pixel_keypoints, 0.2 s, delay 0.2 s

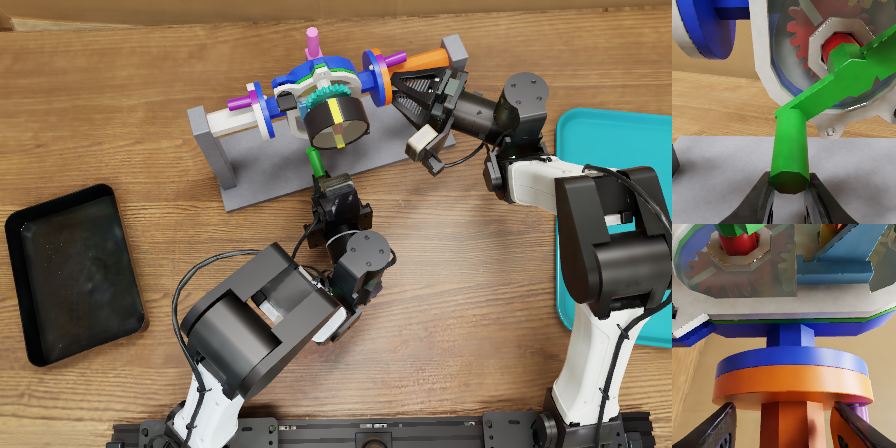R 89 -201 832, -91 -38 16, -3 -32 -95, 46. L -22 -66 864, -33 -85 40, 94 -32 10, 16. Camera 908, -2 -33 -94

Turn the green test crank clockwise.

R636339500557315496561282500 L507525438492411440471421441
